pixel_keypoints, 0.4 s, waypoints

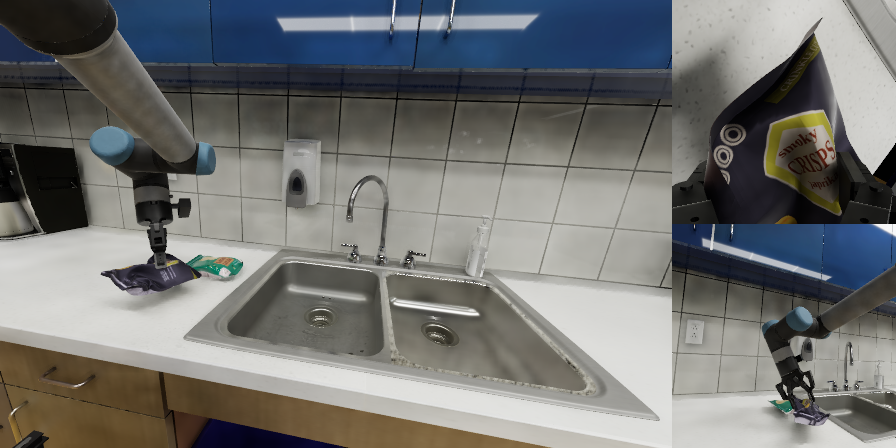R -435 100 584, 24 95 -17, 57 -28 -77, 54. Camera 350, 6 -97 -23

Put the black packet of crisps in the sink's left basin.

R375493506379564513388556511
